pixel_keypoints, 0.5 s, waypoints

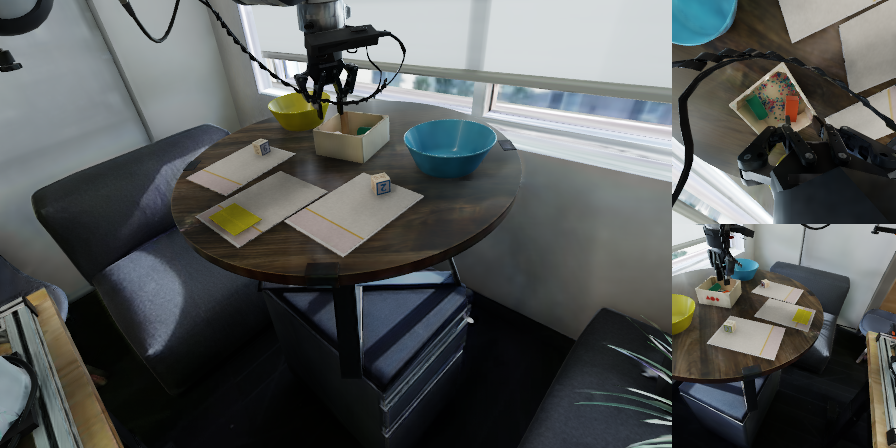R -13 -254 811, 9 77 63, -93 30 -23, 45. Camera 382, -11 -79 -60

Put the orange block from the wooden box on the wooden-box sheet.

R498276548512353539489359539
